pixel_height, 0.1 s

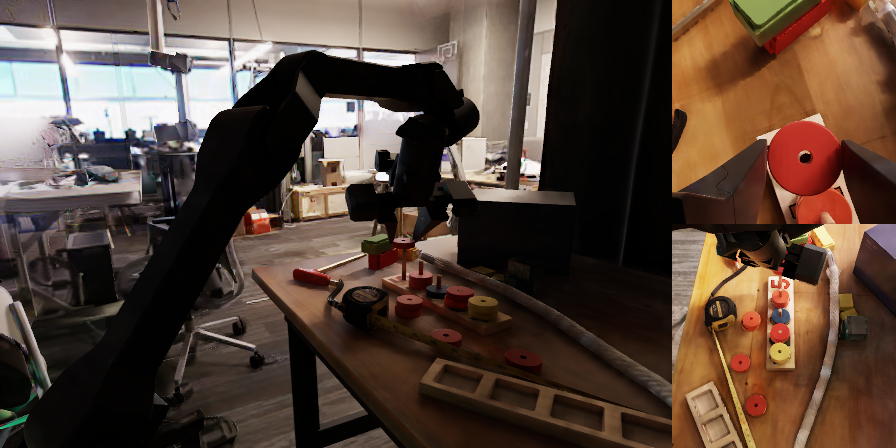R 102 165 661, -8 87 48, 99 1 14, 34. Camera 249, 0 21 98, 100 2 0

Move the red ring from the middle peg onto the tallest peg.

R404239081500505500497
